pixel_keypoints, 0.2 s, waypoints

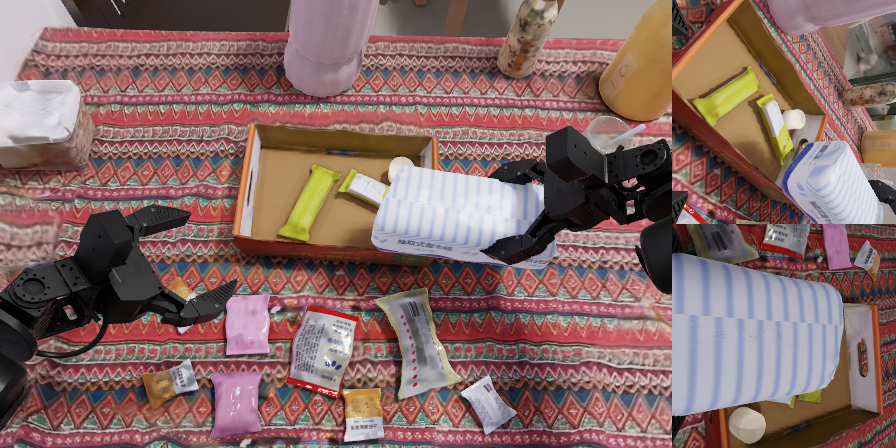R 209 -5 828, -64 23 73, 15 -90 42, 89. L -157 32 766, 61 -24 75, 59 78 -23, 108. Camera 877, 1 -42 -91

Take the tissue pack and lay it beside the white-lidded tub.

R692457496618524504619460485 L314542499414579496372460501
